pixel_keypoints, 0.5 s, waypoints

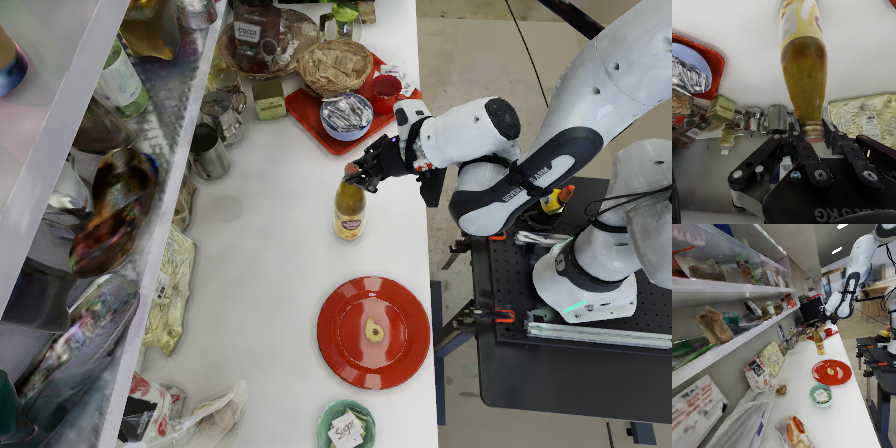R 31 -107 895, -65 13 75, -32 85 -42, 31. Camera 1008, 0 -45 -89

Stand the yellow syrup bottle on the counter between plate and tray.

R556403502514417494511429508
